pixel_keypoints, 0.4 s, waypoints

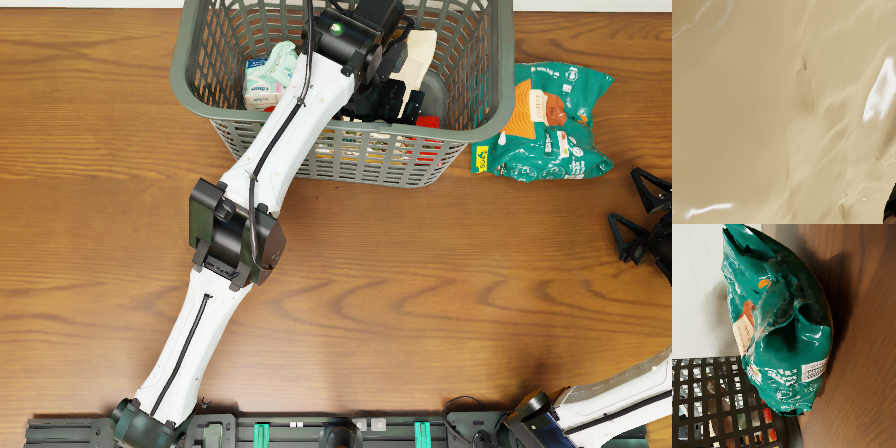R 456 -40 902, -41 -74 53, 6 56 82, 107. L 64 -159 876, 28 20 94, 90 28 -33, 101. Camera 902, 3 -33 -94

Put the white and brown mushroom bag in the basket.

R843549499804422497774497502 L530318540553368561506344523
